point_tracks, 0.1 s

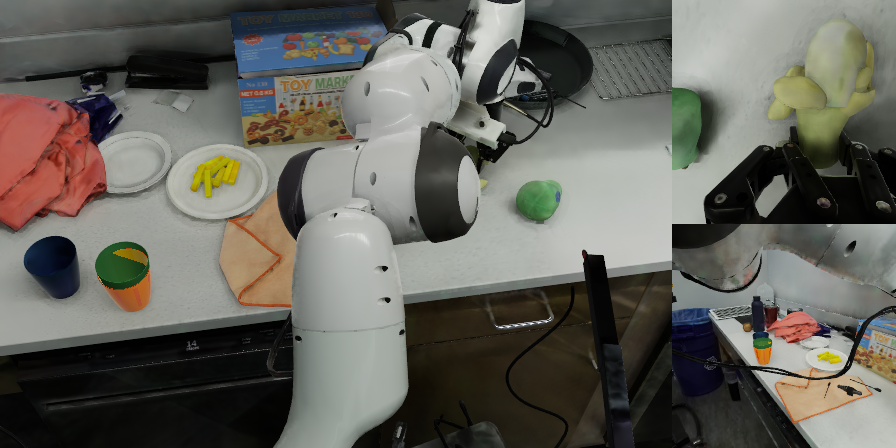R 238 -112 1392, 0 65 76, -82 -44 37, 40. Camera 1015, 0 -65 -76
0: (478.8, 109.8, 1.300)
1: (484.7, 167.8, 1.381)
2: (454.9, 154.0, 1.403)

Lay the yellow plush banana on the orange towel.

0: (478.6, 109.7, 1.299)
1: (474.8, 163.6, 1.386)
2: (464.4, 158.8, 1.394)
